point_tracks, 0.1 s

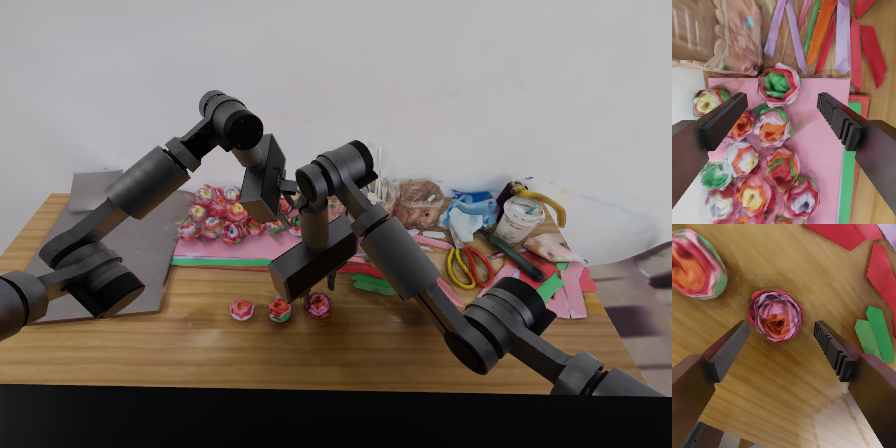R -34 145 655, 0 64 77, 75 -51 43, 55. L -110 -25 746, 23 49 84, -3 87 -50, 58. Base. Head 0 50. Camera 653, 1 -64 -77
0: (317.2, 262.6, 0.564)
1: (305.1, 306.2, 0.639)
2: (333.3, 284.1, 0.672)
10: (267.9, 182.4, 0.645)
11: (287.1, 227.9, 0.727)
12: (290.6, 199.2, 0.766)
base: (0.000, 0.000, 0.000)
head: (0.000, 0.871)

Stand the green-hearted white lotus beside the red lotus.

0: (317.1, 261.4, 0.561)
1: (304.8, 305.3, 0.636)
2: (333.4, 283.1, 0.669)
10: (269.3, 181.8, 0.647)
11: (287.4, 227.1, 0.729)
12: (290.9, 198.8, 0.767)
head: (0.000, 0.868)
